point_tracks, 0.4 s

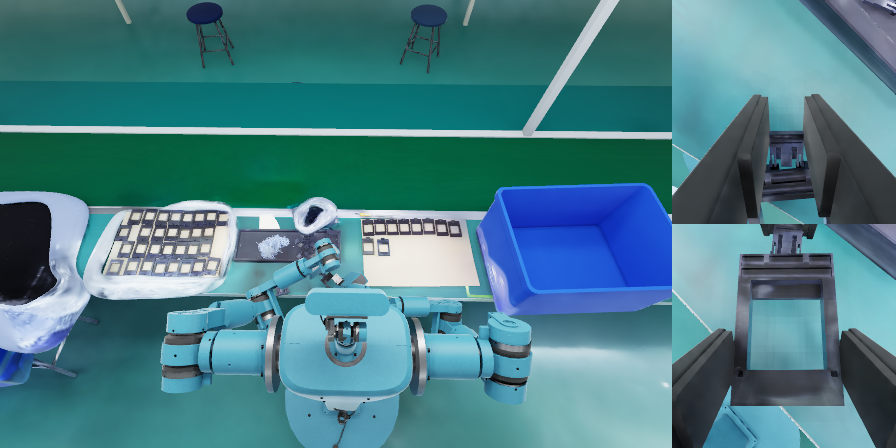R -3 248 1434, -39 7 92, 72 -60 35, 51. L -62 193 1469, -6 42 91, 78 -54 30, 17. Camera 1403, -1 -51 -86
0: (347.9, 288.4, 1.324)
1: (328.9, 291.2, 1.421)
2: (341.6, 279.6, 1.446)
10: (321.7, 261.3, 1.360)
11: (324.5, 268.1, 1.474)
12: (317.4, 273.3, 1.463)

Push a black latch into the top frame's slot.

0: (347.9, 288.2, 1.324)
1: (329.9, 290.1, 1.423)
2: (340.7, 280.3, 1.444)
10: (322.4, 261.0, 1.358)
11: (323.8, 269.0, 1.470)
12: (319.4, 272.2, 1.463)
